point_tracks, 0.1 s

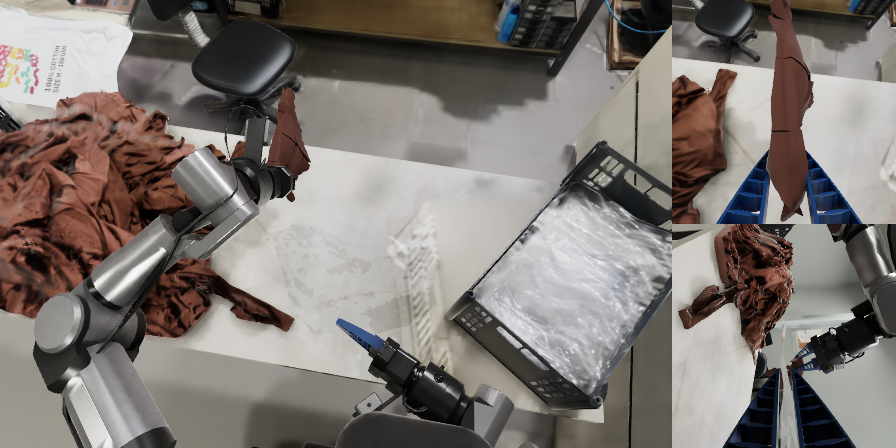R 14 181 816, -81 -53 27, -2 -43 -90, 11. L -123 -90 908, 14 -21 97, 99 4 -14, 28. Camera 988, 0 -40 -92
0: (399.9, 365.7, 0.784)
1: (343.7, 326.8, 0.830)
2: (343.7, 322.8, 0.802)
10: (255.6, 187.0, 0.792)
11: (286.2, 179.2, 0.904)
12: (262.9, 178.7, 0.911)

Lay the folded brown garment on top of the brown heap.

0: (398.5, 361.1, 0.774)
1: (341.3, 321.0, 0.812)
2: (341.4, 318.6, 0.794)
10: (254.5, 183.9, 0.782)
11: (278.8, 175.1, 0.896)
12: (269.0, 174.9, 0.899)
